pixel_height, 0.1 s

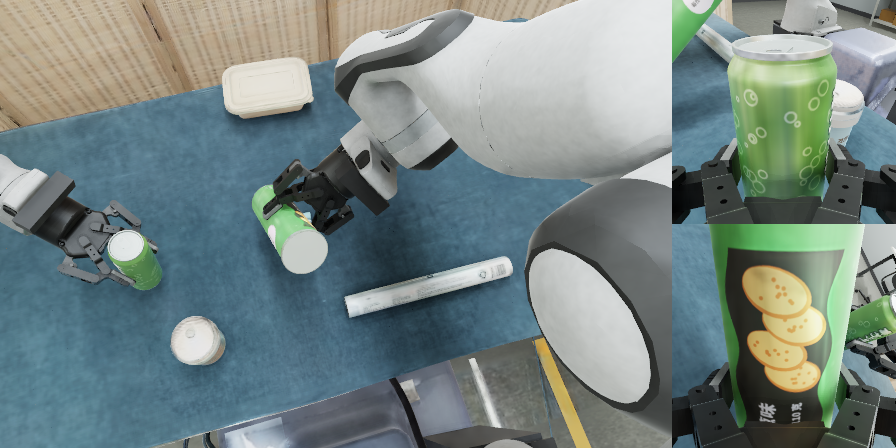R -88 643 277, -75 47 -46, -63 -73 28, 63. L -330 666 218, 82 40 -40, -39 -11 -91, 53. Camera 776, -1 92 39, 100 1 0

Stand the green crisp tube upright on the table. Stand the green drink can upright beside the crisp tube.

R278227152485510500460 L129267113502509482460
